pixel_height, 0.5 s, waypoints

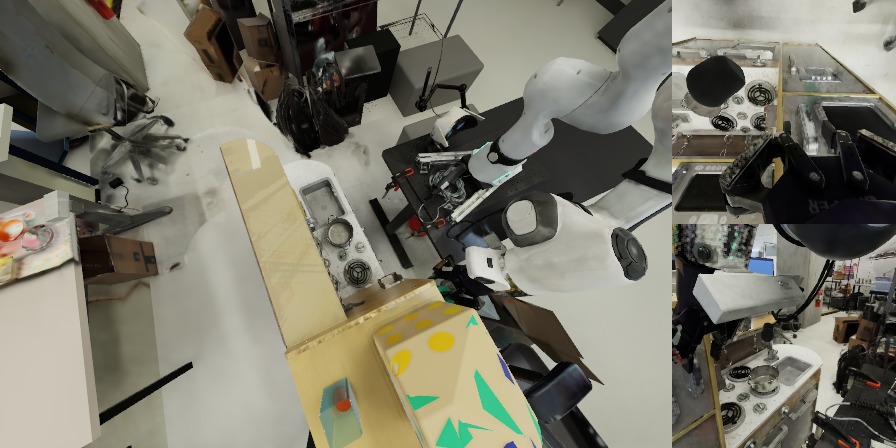R 290 575 -24, -30 94 -16, 46 -1 -89, 44. Camera 986, -1 96 27, 100 1 0

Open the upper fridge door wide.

R432291405499499503501
